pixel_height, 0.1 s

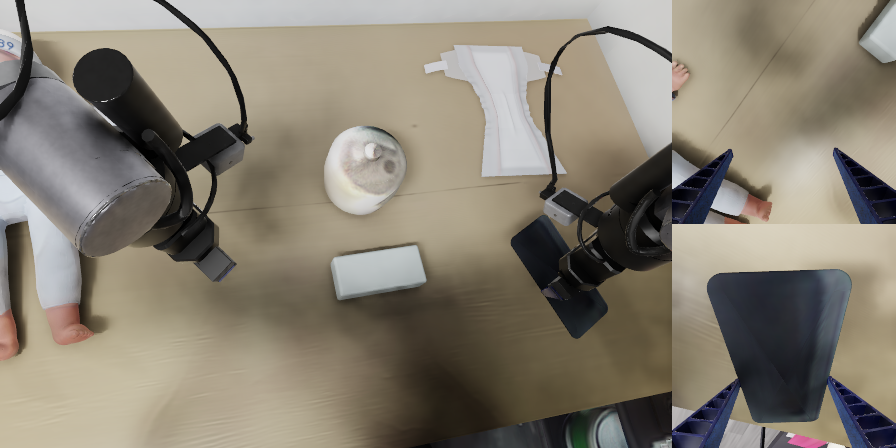R 472 614 165, 6 100 -1, 81 -4 59, 88. L -94 542 181, 17 97 19, 75 0 -67, 102. Camera 709, 15 93 35, 99 -16 0

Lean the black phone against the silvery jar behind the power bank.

R548265107510504505459 L193232168500500500501
